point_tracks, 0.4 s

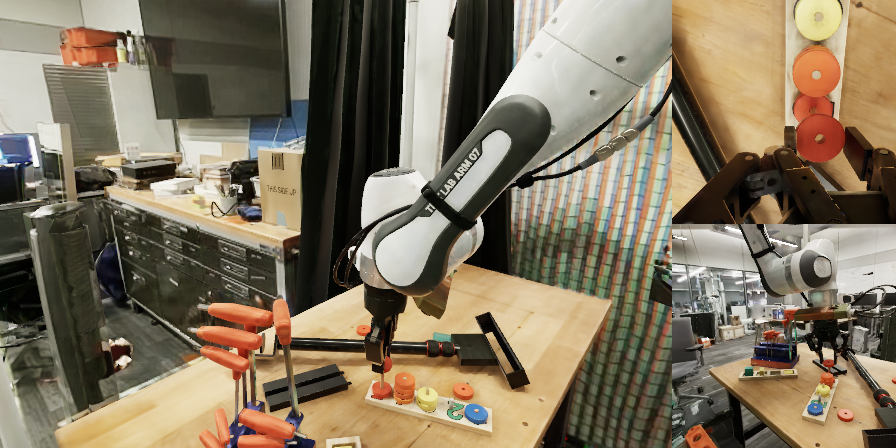R 82 242 678, 1 93 36, -38 33 -86, 36. Camera 497, -1 -96 -26
0: (384.1, 301.6, 0.635)
1: (386.0, 349.7, 0.702)
2: (377.6, 369.7, 0.654)

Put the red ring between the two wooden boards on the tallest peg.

0: (385.6, 304.1, 0.637)
1: (385.0, 358.0, 0.688)
2: (382.1, 365.3, 0.671)
